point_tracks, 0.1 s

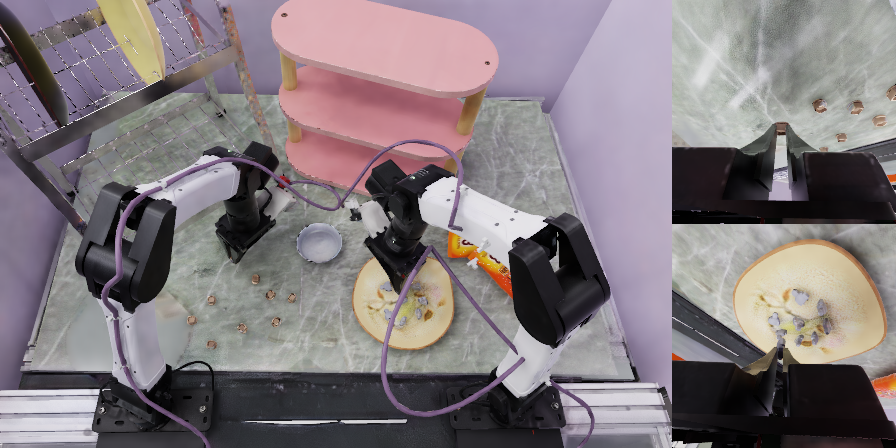R 116 112 939, -19 59 78, 72 -46 52, 8. L -198 61 1010, -2 52 85, 72 61 -35, 13. Camera 947, 1 -51 -86
0: (418.8, 248.5, 0.845)
1: (393.3, 288.1, 0.932)
2: (403.3, 280.2, 0.946)
10: (227.2, 223.0, 0.907)
11: (242.1, 259.6, 1.004)
12: (231.5, 249.2, 1.015)

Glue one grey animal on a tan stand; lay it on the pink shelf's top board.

0: (474.5, 231.4, 0.825)
1: (425.4, 274.1, 0.888)
2: (431.2, 271.2, 0.903)
10: (265.0, 210.4, 0.900)
11: (273.2, 249.2, 0.996)
12: (267.1, 239.0, 1.008)
